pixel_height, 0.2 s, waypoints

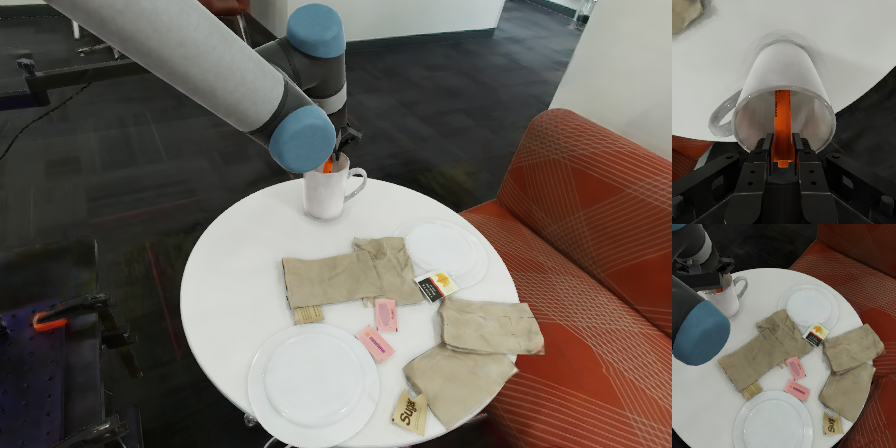R 21 441 698, 12 91 40, -96 0 28, 16. Camera 577, 5 67 74, 100 -8 0

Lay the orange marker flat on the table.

R330151139500500500484
